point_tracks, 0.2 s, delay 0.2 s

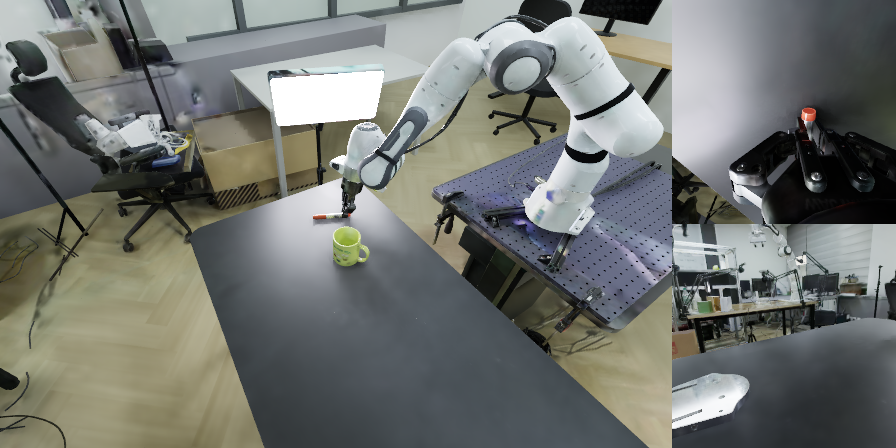R 32 -39 1171, -17 73 67, 13 69 -72, 16. Camera 796, 0 -72 -69
0: (351.4, 187.2, 1.091)
1: (344.1, 210.2, 1.184)
2: (345.5, 216.7, 1.158)

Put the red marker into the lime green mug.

0: (346.2, 169.6, 1.045)
1: (345.9, 199.7, 1.121)
2: (345.5, 202.6, 1.105)
